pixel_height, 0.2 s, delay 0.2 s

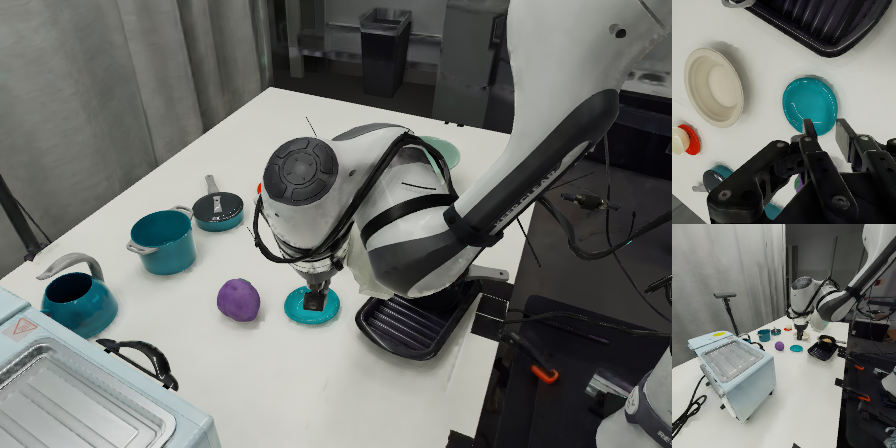R -20 539 537, 4 88 47, -11 47 -87, 24. Camera 682, 0 62 78, 100 0 0

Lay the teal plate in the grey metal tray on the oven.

R305302091501498497501
